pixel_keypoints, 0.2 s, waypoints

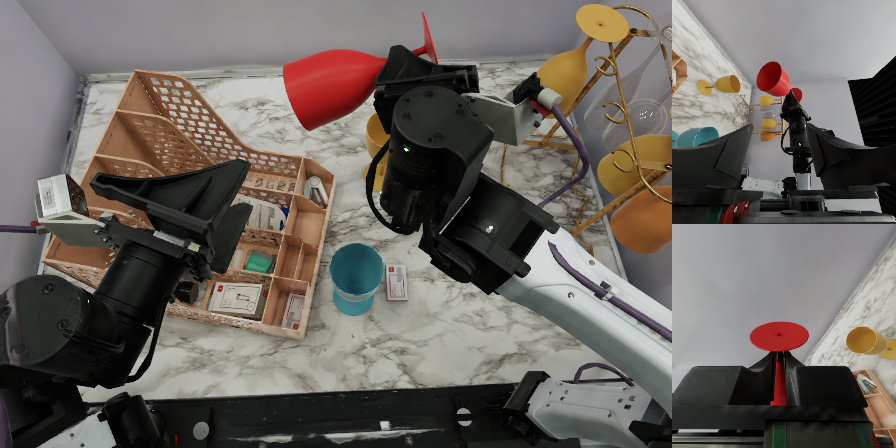R 79 -183 486, 23 -87 43, 37 48 79, 10. L -103 -31 426, 33 -85 42, 15 -39 -91, 86. Camera 797, -1 -40 -92

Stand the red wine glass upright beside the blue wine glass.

R539394455549247464550268453 L330596474367370444397456470
